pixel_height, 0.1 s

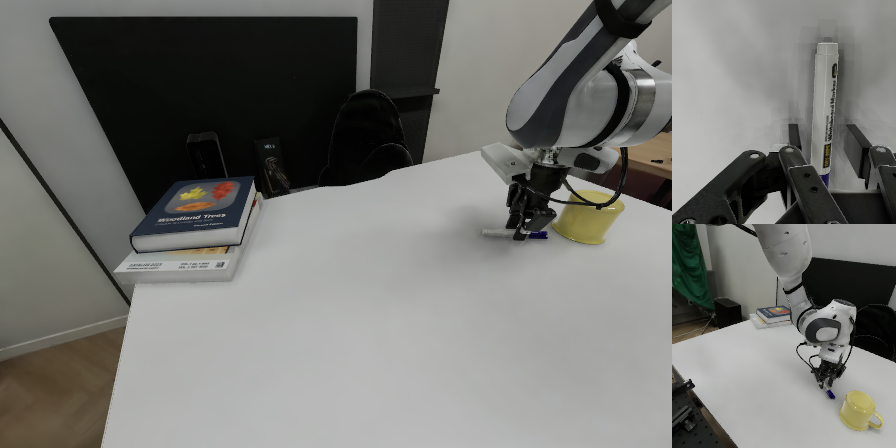R 389 360 474, 0 100 1, 11 -1 99, 38. Camera 377, -1 58 82, 100 2 0

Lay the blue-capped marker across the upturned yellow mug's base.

R516231016499500500462
